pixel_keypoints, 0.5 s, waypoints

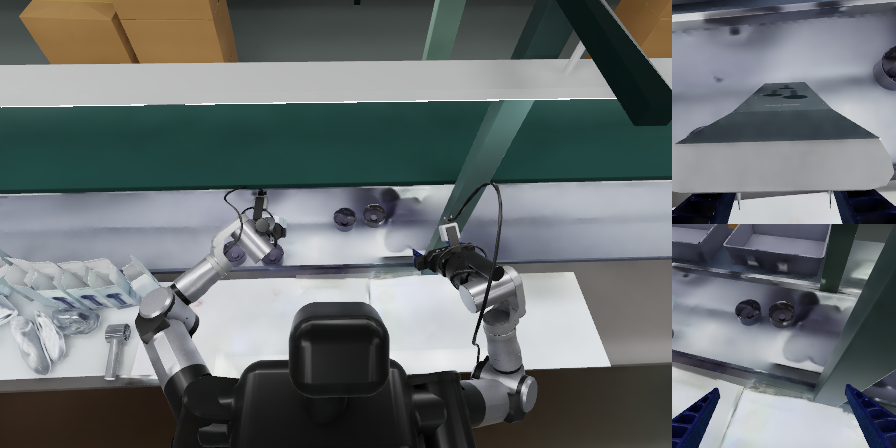R 271 63 1122, -27 -33 90, 95 -23 19, 103. L -221 18 1291, 1 -11 99, 100 4 0, 69. Camera 1321, 2 -54 -84

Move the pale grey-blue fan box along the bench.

L443526474461526477436524477
